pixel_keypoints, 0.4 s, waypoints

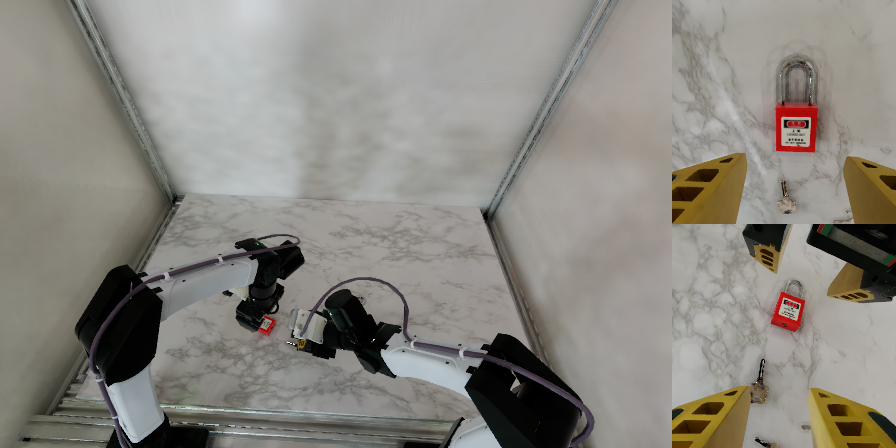R -76 253 752, -72 16 67, 19 -89 42, 35. L -190 224 800, -22 60 77, 42 -65 63, 57. Camera 825, 2 -67 -74

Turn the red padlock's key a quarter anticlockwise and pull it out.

R527652498486662509497620514 L427602499434612503415654497
